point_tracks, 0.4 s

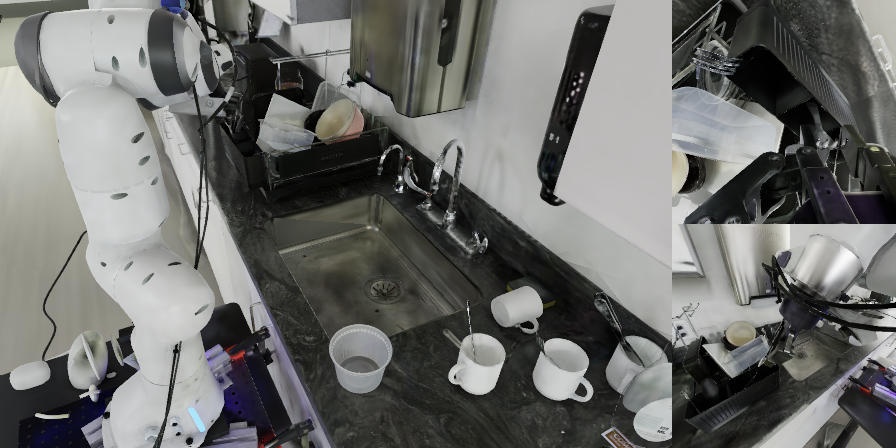R -304 -281 1275, 10 41 91, -98 -9 15, 22. Camera 780, 0 -81 -59
0: (207.7, 89.9, 1.166)
1: (230.5, 120.0, 1.272)
2: (215.5, 119.1, 1.278)

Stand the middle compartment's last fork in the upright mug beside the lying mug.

0: (198.7, 73.6, 1.107)
1: (220.1, 105.9, 1.214)
2: (212.7, 105.6, 1.218)
